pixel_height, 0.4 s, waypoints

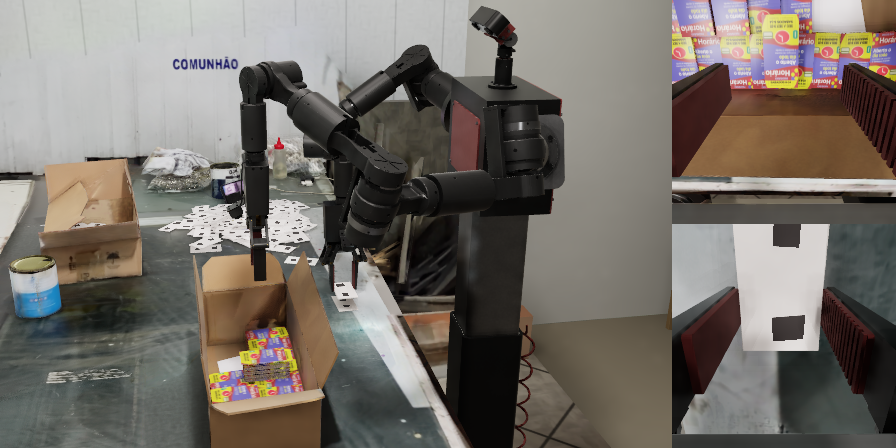R 18 815 1788, 0 100 -1, -98 0 -21, 49. L -149 595 1379, 0 100 0, -18 0 98, 66. Camera 862, 0 34 94, 100 0 0

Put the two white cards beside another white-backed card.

R343292027499499500490 L258269267500500500502
